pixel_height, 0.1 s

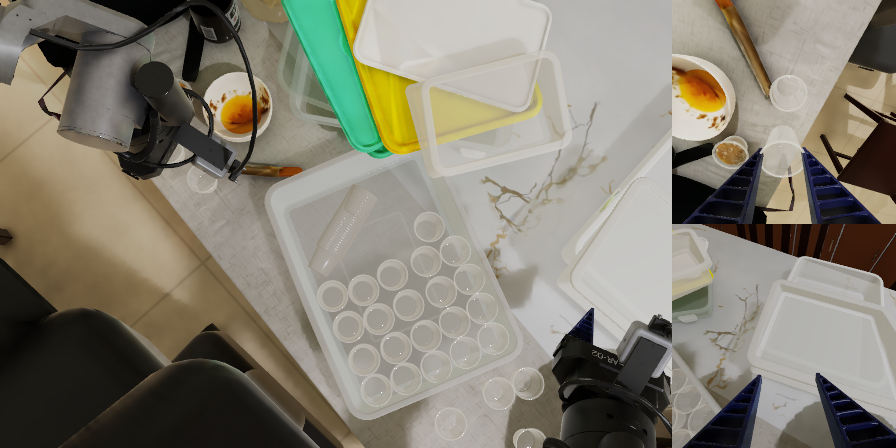R 336 789 -1, 36 61 70, 91 -9 -39, 55. L -229 867 236, 0 100 0, -46 0 -89, 40. Camera 965, 0 99 15, 100 0 0

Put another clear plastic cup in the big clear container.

R614324176500500500501 L176152105500500500498
